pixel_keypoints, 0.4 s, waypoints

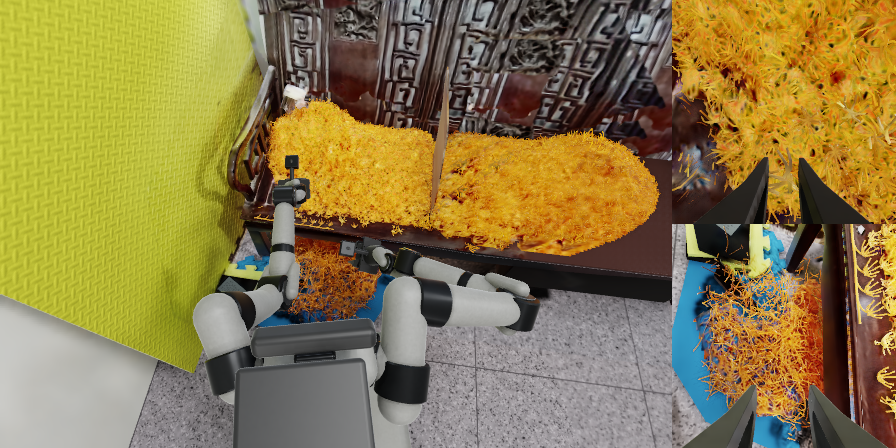R 51 102 1240, -57 10 82, 16 -96 23, 32. L -125 -129 1362, 11 -22 97, 99 -2 -11, 19. Camera 1227, -2 -48 -88

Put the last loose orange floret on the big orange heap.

R541547500515563499518534501 L482443492493433491488433490
